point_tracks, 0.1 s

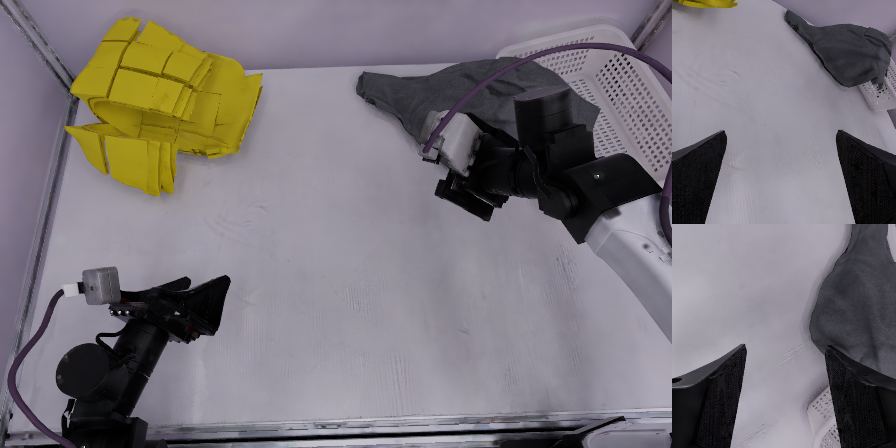R 179 -71 726, -52 -16 84, 35 -94 3, 63. L -195 83 720, 30 -82 49, 77 -9 -64, 88. Camera 856, -1 -40 -92
0: (530.8, 182.8, 0.625)
1: (450.7, 201.8, 0.724)
2: (470.4, 148.0, 0.727)
10: (159.4, 362.2, 0.662)
11: (222.9, 281.3, 0.686)
12: (177.9, 282.7, 0.754)

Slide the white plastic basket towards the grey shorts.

0: (549.8, 185.8, 0.630)
1: (473.2, 212.9, 0.733)
2: (487.4, 157.6, 0.738)
10: (159.3, 362.1, 0.662)
11: (222.9, 281.2, 0.685)
12: (177.8, 282.6, 0.754)
